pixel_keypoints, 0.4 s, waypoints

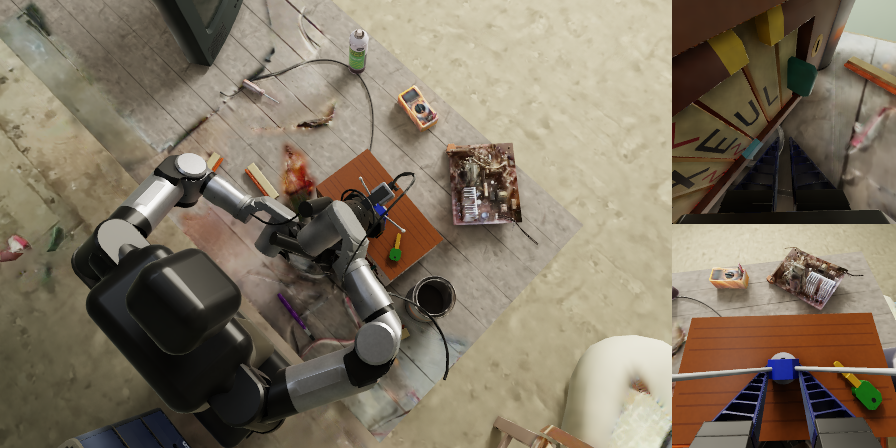R 111 -32 1303, 49 -19 85, 61 77 -18, 42. L 58 107 1444, 77 32 55, -24 95 -22, 16. Camera 1451, -1 -22 -97

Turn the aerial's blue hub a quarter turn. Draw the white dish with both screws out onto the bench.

R523495500540478497545486503 L489538501520562502522551500
